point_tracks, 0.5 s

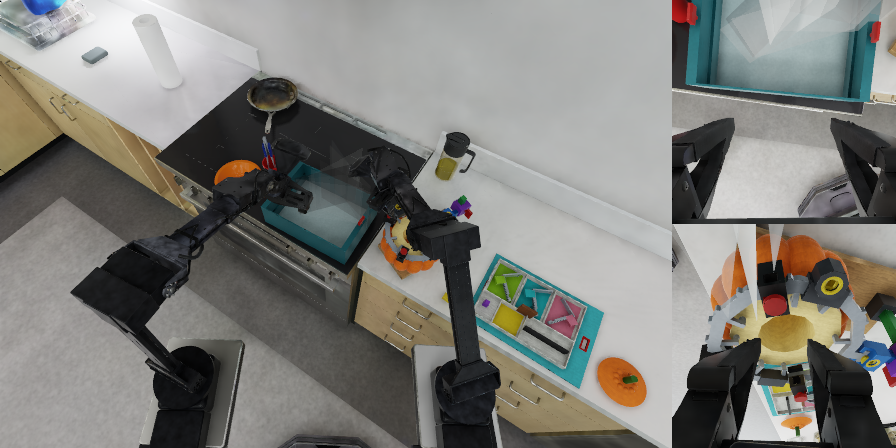R 178 -38 1055, 30 59 75, 65 -70 29, 36. L -114 -62 942, 20 9 98, 90 37 -22, 78. Camera 1082, 1 -51 -86
0: (389.2, 183.4, 0.965)
1: (391.3, 217.6, 1.047)
2: (402.7, 204.4, 1.063)
10: (275.6, 192.4, 0.825)
11: (308.9, 207.0, 0.932)
12: (276.0, 193.8, 0.953)

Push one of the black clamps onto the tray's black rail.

0: (383.5, 181.4, 0.978)
1: (384.2, 216.3, 1.058)
2: (393.9, 202.7, 1.081)
10: (275.6, 192.5, 0.825)
11: (309.0, 207.1, 0.932)
12: (276.0, 193.8, 0.953)
